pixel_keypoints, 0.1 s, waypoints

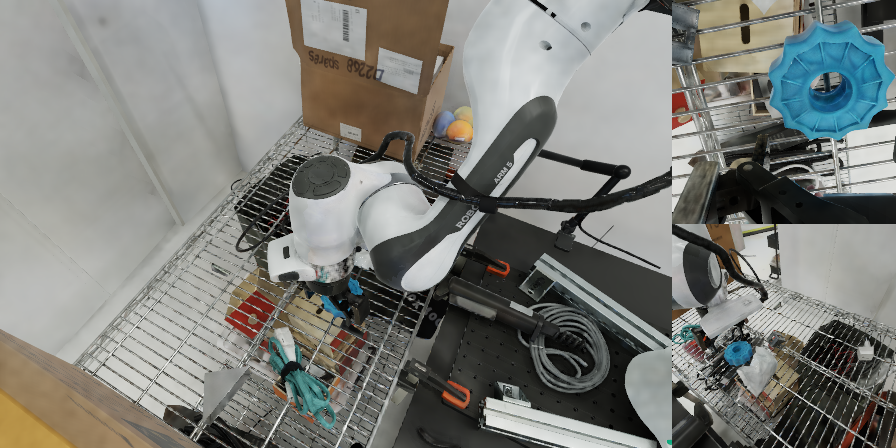R -11 158 705, 3 61 79, 80 46 -38, 88. Camera 693, 0 -61 -79

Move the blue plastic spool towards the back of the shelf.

R494586535472608528517652535
